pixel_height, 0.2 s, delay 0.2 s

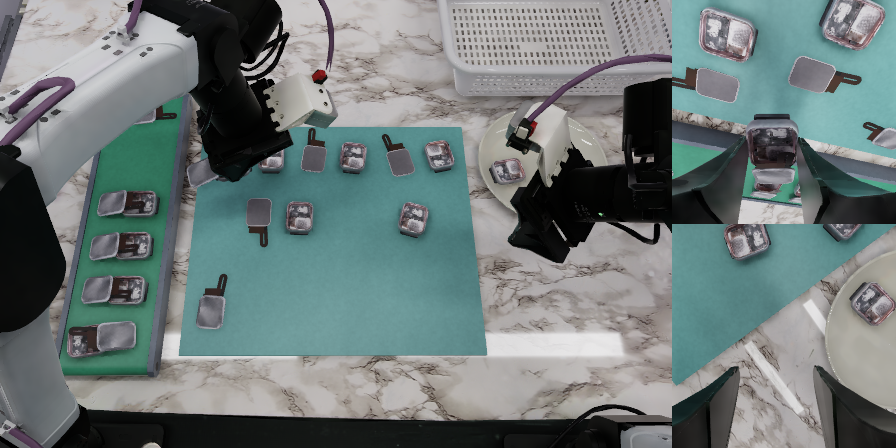R 238 593 267, -52 78 35, 57 1 82, 58. L -124 610 354, 18 98 6, 32 0 -95, 38. Camera 704, 1 92 40, 100 -1 0

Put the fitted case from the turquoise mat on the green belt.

R526217111500500500501 L180150101499525498489
